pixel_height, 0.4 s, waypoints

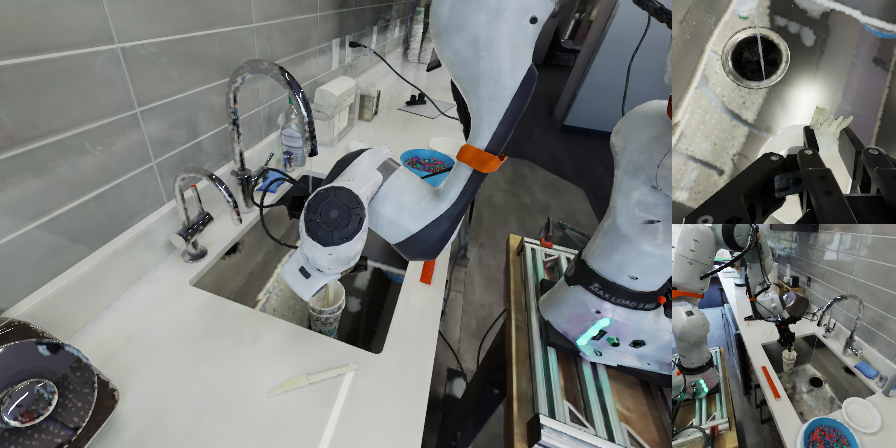R 19 494 493, 2 82 57, 100 -2 -2, 23. Camera 685, 3 60 80, 100 -6 0

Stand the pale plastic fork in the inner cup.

R325278169499498502516
